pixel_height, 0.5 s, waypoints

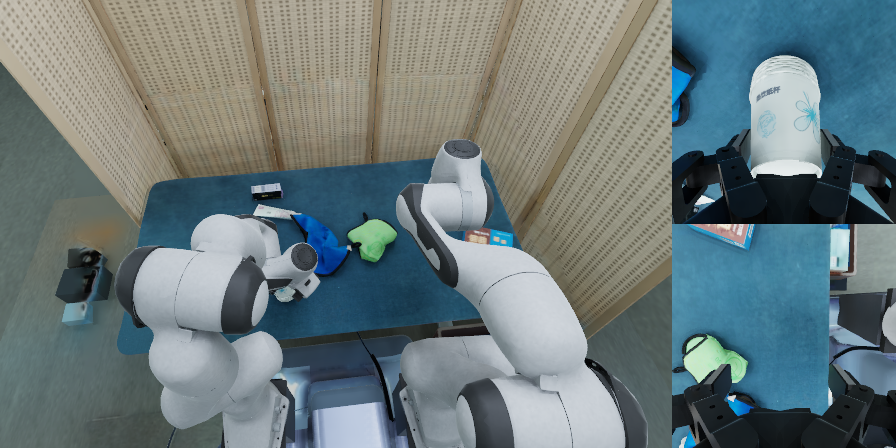R 230 868 542, -1 100 1, 4 1 -100, 85. L -206 1105 534, -33 91 25, -61 0 -80, 59. Camera 1187, -2 83 56, 100 2 0

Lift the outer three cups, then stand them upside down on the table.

L273275083473500465499
